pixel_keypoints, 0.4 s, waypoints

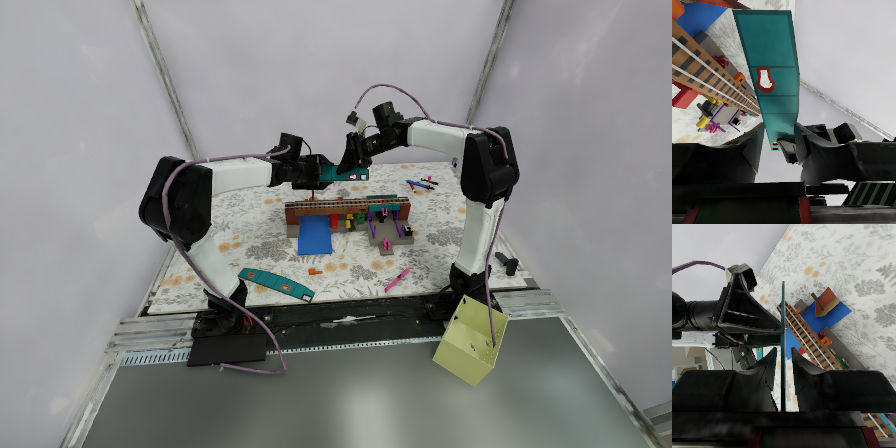R 16 -167 869, -87 22 44, 43 -9 90, 23. L -24 -158 878, 45 -12 89, 0 -99 -14, 49. Camera 707, 0 -73 -69

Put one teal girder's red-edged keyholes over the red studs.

R542399496502416492509418501 L472425502491423507491436500
